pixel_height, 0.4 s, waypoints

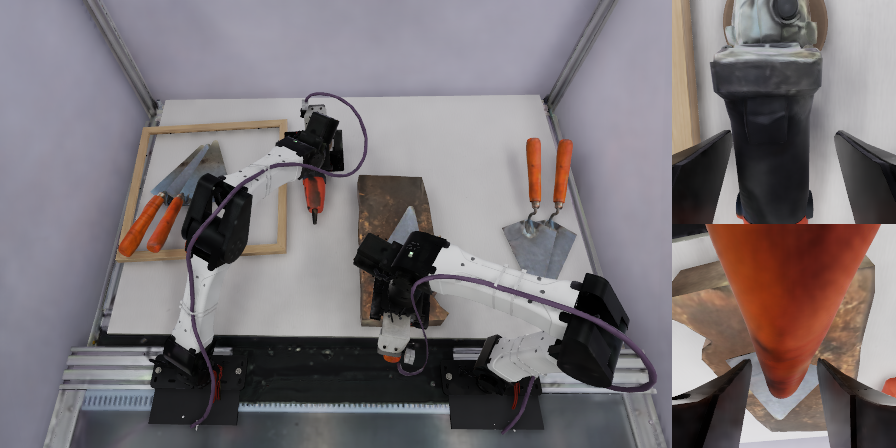R 101 849 287, -4 100 -2, -98 -4 17, 55. L -80 917 664, -2 72 69, 100 0 3, 87. Camera 964, -3 88 47, 100 3 0

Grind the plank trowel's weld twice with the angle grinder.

R398293113499500500499 L315170026496499501500
